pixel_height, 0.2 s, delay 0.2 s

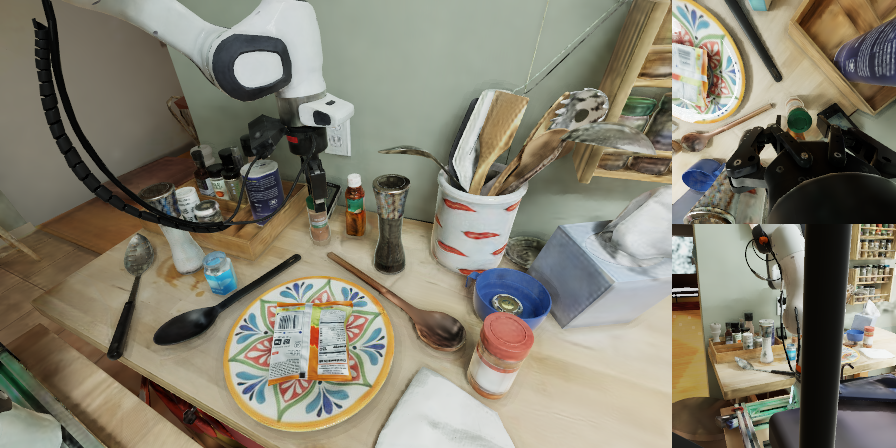R -69 340 558, 1 100 -1, -25 1 97, 66. Camera 449, -5 59 81, 100 8 0

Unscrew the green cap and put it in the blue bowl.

R316200110500500500499
